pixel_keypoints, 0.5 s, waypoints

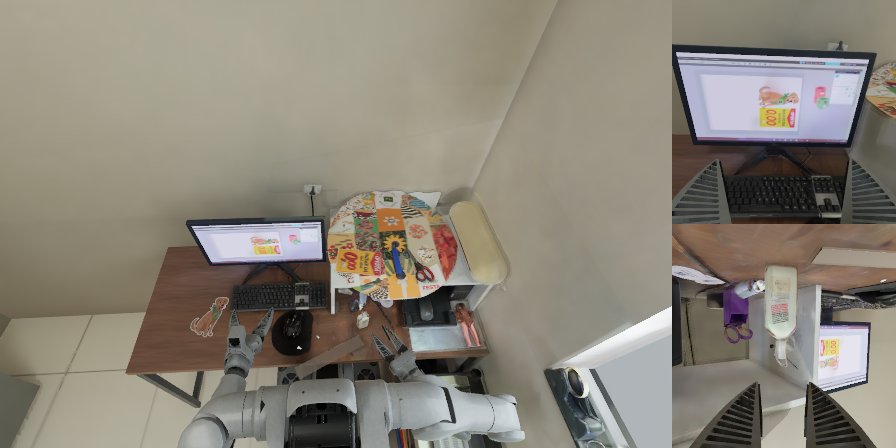R 169 424 1258, -54 -65 54, -84 43 -34, 46. L -290 309 1132, -1 -49 87, 100 -4 -1, 119. Camera 1398, -1 -63 -77

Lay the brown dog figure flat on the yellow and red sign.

R563703498551656501535672497 L407672517434628513396635517
